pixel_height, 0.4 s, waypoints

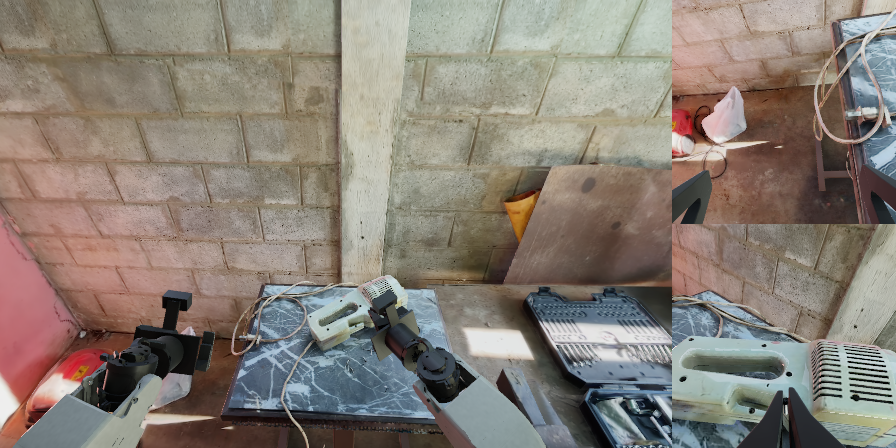R 77 588 485, -44 27 85, 84 -19 50, 4. L -303 568 407, -8 64 76, 99 17 -4, 89. Base. Camera 708, 0 58 82, 100 1 0

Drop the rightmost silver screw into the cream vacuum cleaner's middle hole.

R373308121501510509498 L186339139500500500500 B500500500
